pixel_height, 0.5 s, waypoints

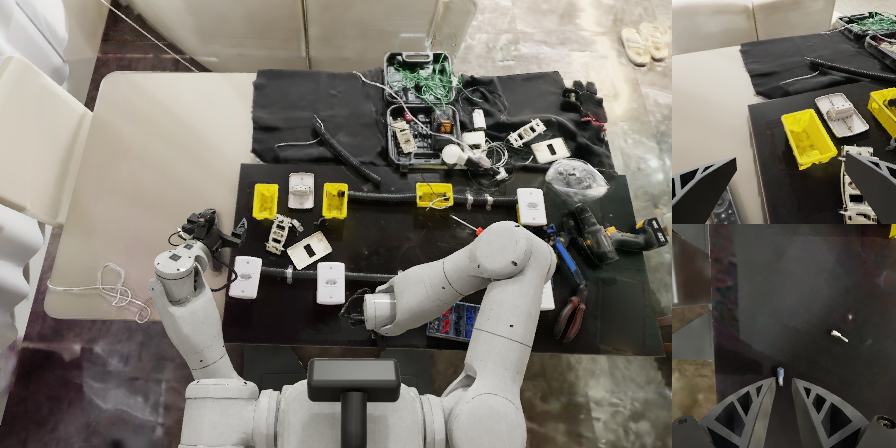R 130 1220 154, 1 100 0, -3 0 100, 13. L -275 1065 411, 23 60 77, 96 -1 -28, 90. Camera 1248, 1 94 35, 100 -1 0

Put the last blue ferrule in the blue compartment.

R377327014499501501501
